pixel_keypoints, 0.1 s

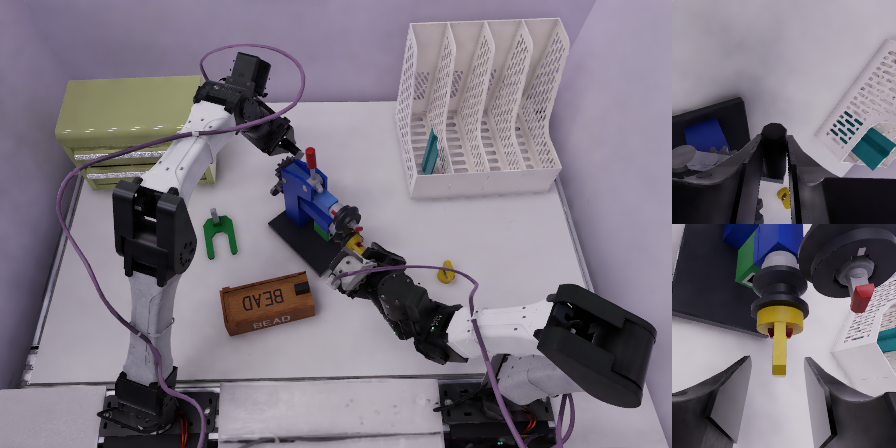R 59 61 948, -47 -60 65, 56 -77 -31, 45. L -104 -168 1021, 21 2 98, 64 -76 -12, 19. Camera 952, 2 -51 -86

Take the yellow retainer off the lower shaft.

R562608497518563496538523494 L430362500453374501447386499
